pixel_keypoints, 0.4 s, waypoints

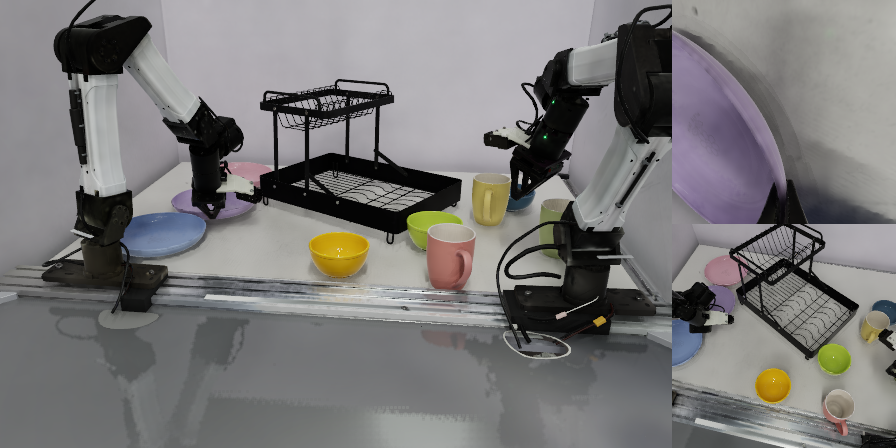R 347 -63 1081, -23 75 62, -71 31 -63, 37. L -275 -23 1292, -7 67 74, 10 74 -66, 4. Camera 498, 0 -92 -38

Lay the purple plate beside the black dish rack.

R714369500691445498678455502 L371396488377462491376454487
